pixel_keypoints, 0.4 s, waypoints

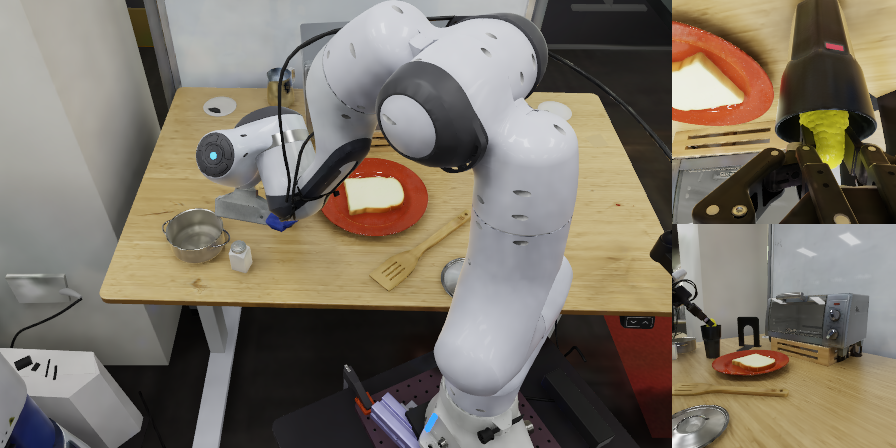R -119 -101 1222, 19 2 98, -96 -19 20, 27. Camera 969, 0 -68 -73

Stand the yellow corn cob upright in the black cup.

R426418498448429500440427496
